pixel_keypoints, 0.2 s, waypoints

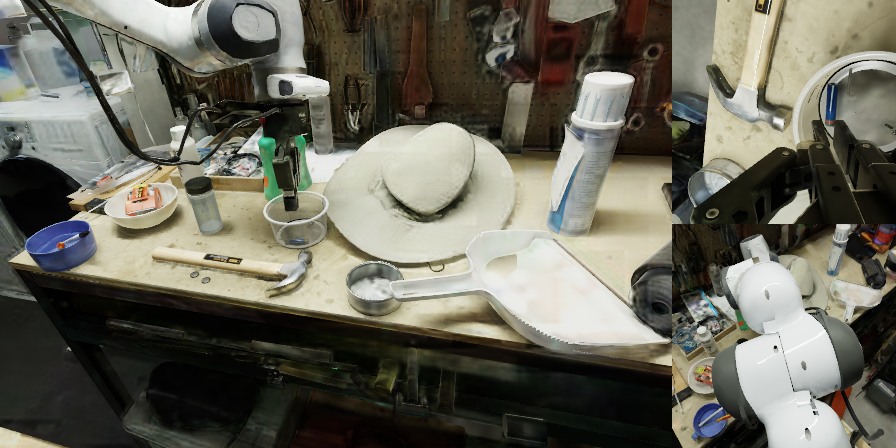R -78 -37 701, 6 97 24, 6 -24 97, 13. Camera 441, -8 -83 -56

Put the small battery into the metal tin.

R453388523457493526460487518
